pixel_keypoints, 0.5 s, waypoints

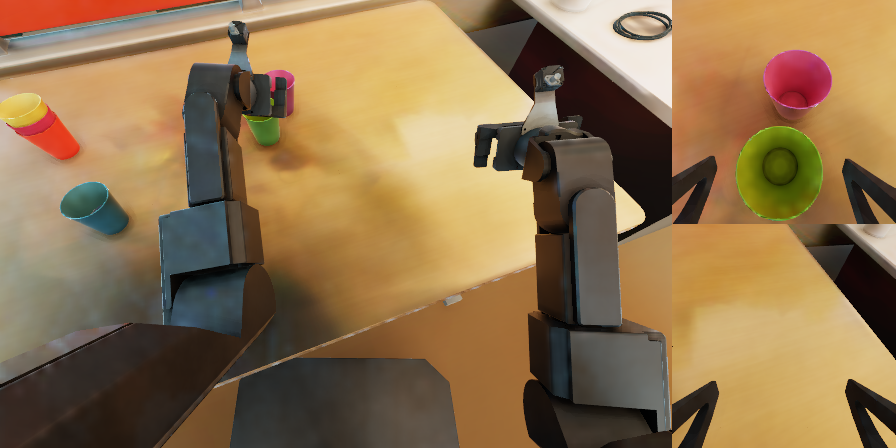R 299 -153 515, 9 -47 88, 99 -5 -13, 99. L -157 -248 597, 7 -28 96, 100 8 -5, 98. Base. Camera 508, 0 -49 -87

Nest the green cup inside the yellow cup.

R708395500636372500709363500 L402323556453336547395331546 B500500500
